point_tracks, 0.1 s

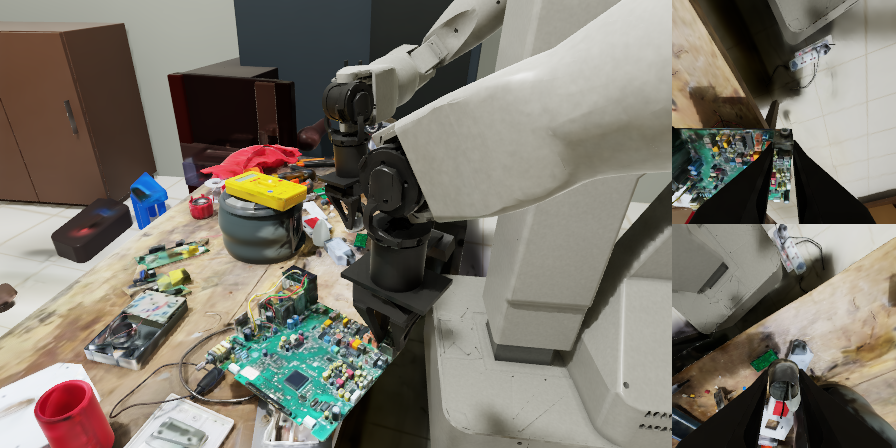R 36 -8 775, 9 90 43, -74 35 -58, 36. L 66 134 505, 1 87 49, 78 30 -54, 22. Camera 451, 0 -87 -49
0: (350.8, 155.8, 0.723)
1: (366.4, 214.5, 0.791)
2: (344.7, 225.0, 0.758)
10: (397.8, 252.7, 0.446)
11: (406.9, 345.3, 0.494)
12: (376.6, 329.5, 0.517)

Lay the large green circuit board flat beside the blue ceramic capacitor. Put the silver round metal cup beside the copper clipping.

0: (339.1, 161.9, 0.691)
1: (347.6, 225.9, 0.750)
2: (340.2, 230.2, 0.737)
10: (404.9, 270.2, 0.415)
11: (405.3, 362.8, 0.468)
12: (389.7, 354.5, 0.479)
